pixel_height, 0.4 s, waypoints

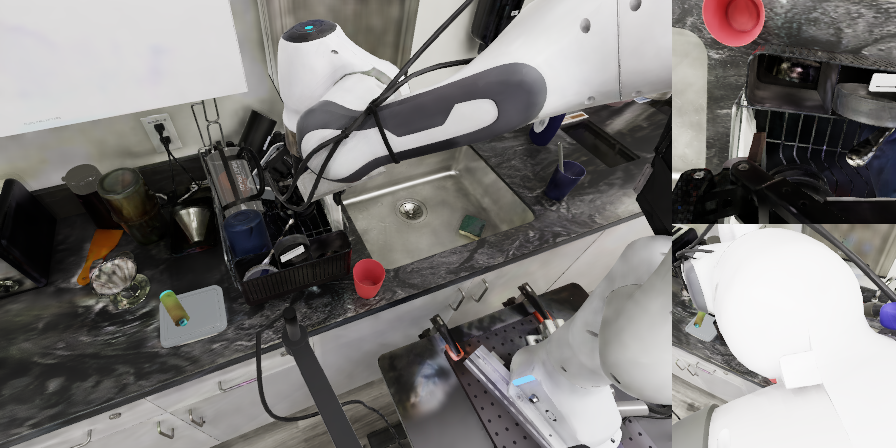R -40 533 461, -1 100 1, -89 -1 -46, 88. Camera 810, 0 78 63, 100 0 0

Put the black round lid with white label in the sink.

R286226262499514498500
